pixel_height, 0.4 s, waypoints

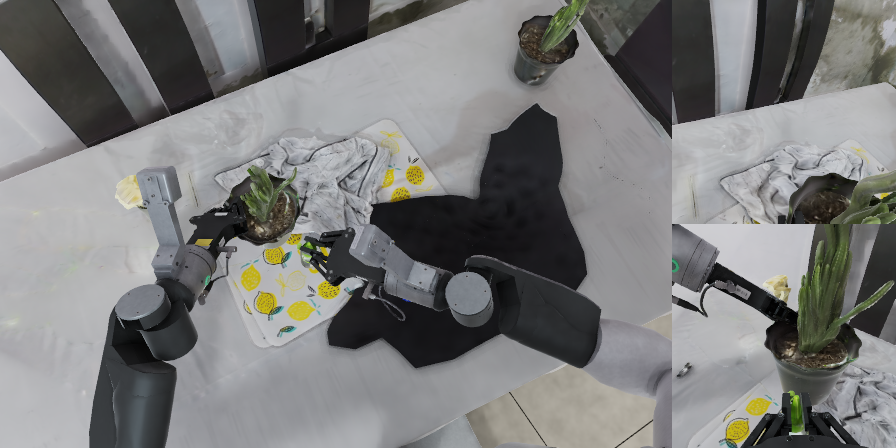R -41 800 250, -87 30 39, 40 -2 92, 9. L -165 797 319, 21 55 81, 96 -26 -7, 8. Camera 973, 0 94 34, 100 0 0

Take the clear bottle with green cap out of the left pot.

R299274108498499500491 L233204177500500500492
